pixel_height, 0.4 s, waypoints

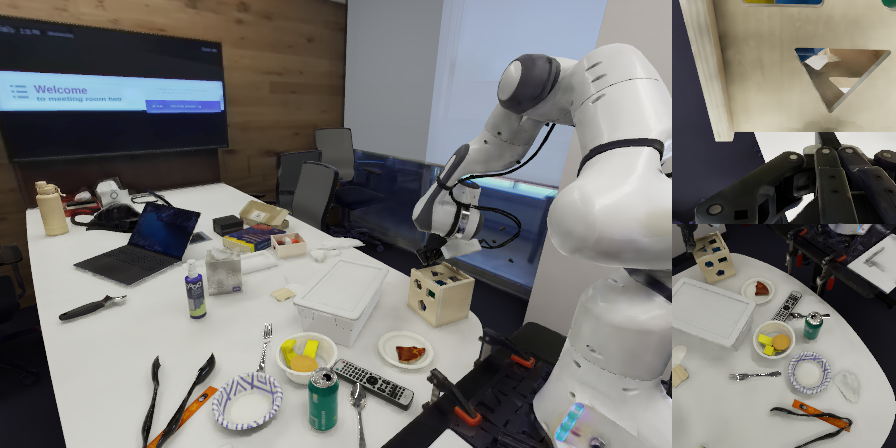R 317 532 1059, -17 93 33, -89 0 -45, 0. Camera 662, 1 34 94, 100 -2 0

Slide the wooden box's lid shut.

R426266134500501501501
